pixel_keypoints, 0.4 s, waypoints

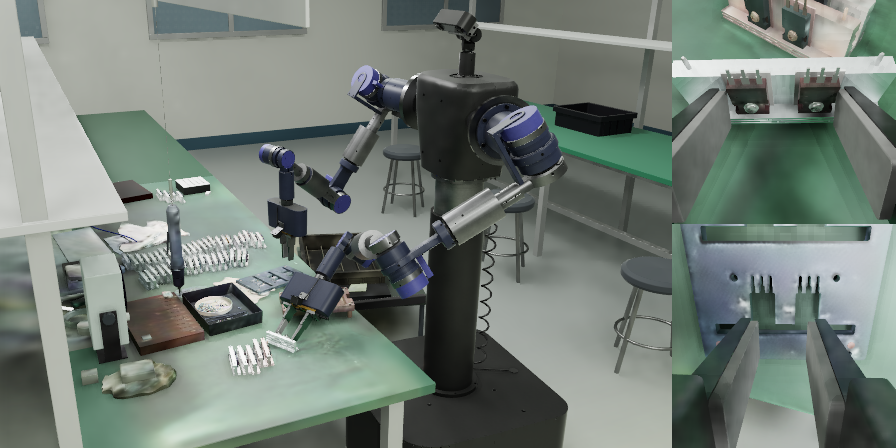R -150 97 2158, -1 94 34, -67 -26 69, 20. L -126 286 1774, -48 77 -41, -80 -20 56, 46. Camera 903, 0 -94 -34

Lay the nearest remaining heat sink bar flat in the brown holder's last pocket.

R452492500455548501449544498 L476587496449643500462650504
